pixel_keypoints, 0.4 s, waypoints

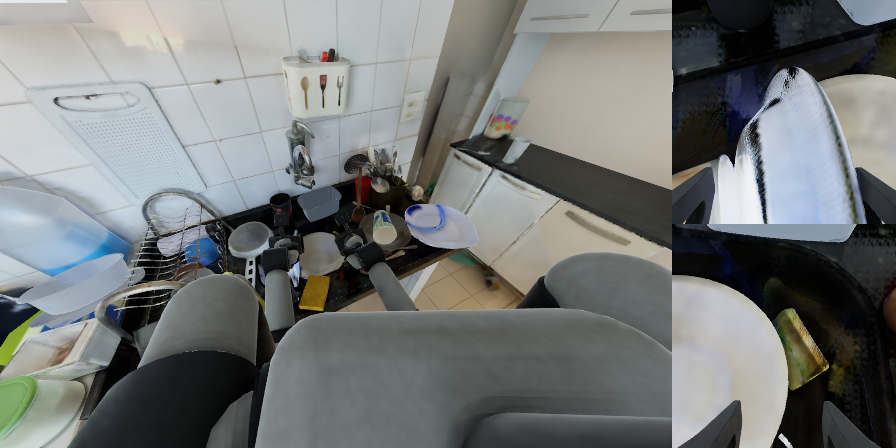R 30 47 713, -26 -14 96, 88 -43 18, 38. L -172 65 705, -6 -11 99, 99 -11 5, 66. Base. Camera 609, -4 -70 -72

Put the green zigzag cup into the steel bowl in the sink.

R569554385540539403558530406 L448537500467524500442528500 B500500500
